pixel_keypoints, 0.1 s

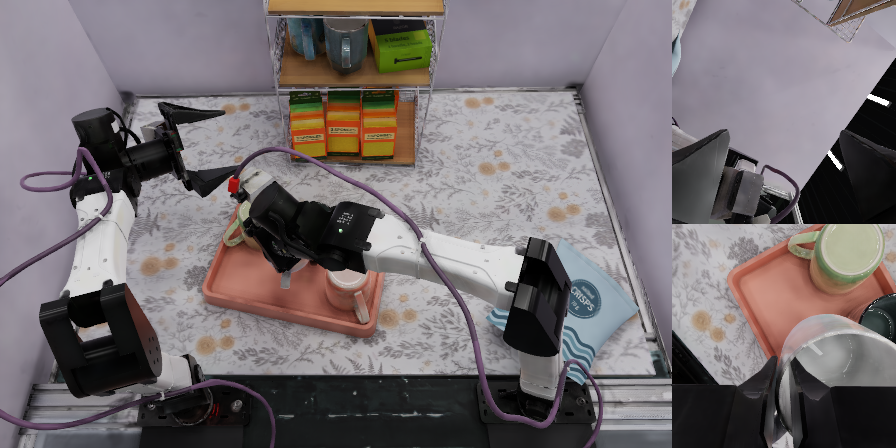R -113 45 872, -57 -3 82, 66 -61 44, 8. L -179 -132 832, 85 -37 38, -18 -87 -46, 90. Camera 975, -3 -50 -86

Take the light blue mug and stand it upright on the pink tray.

R462538491426535500435523494
